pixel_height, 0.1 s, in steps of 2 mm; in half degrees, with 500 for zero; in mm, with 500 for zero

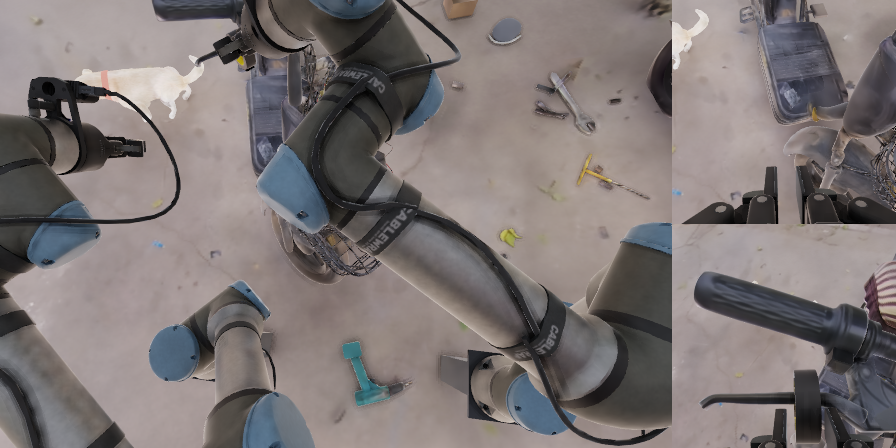R -163 419 419, -53 70 48, 76 14 63, 28. L -414 563 335, 4 86 50, 100 1 -9, 15. Camera 1489, -6 95 30, 100 6 0

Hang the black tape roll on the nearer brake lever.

R245045532500500500499 L135146463500500500501
